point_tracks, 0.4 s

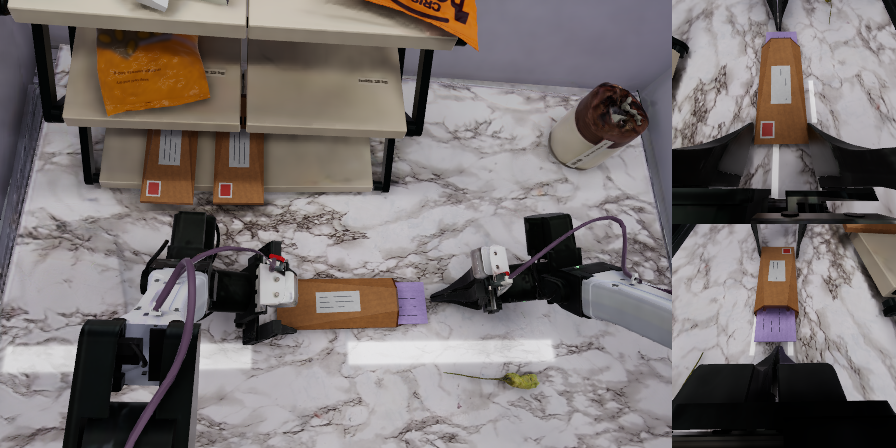R 166 115 891, -98 12 17, -6 -95 32, 0. L -70 122 851, 86 14 48, 4 94 -35, 80. Camera 858, 15 -35 -92
0: (514.7, 287.2, 0.871)
1: (439.1, 300.9, 0.888)
2: (437.6, 288.8, 0.895)
10: (215.9, 296.5, 0.793)
11: (291.4, 335.1, 0.834)
12: (290.7, 271.7, 0.868)

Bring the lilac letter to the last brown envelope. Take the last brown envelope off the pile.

0: (514.6, 290.0, 0.872)
1: (439.2, 304.6, 0.889)
2: (437.6, 292.5, 0.896)
10: (215.9, 296.6, 0.793)
11: (291.3, 330.9, 0.836)
12: (290.7, 275.6, 0.866)
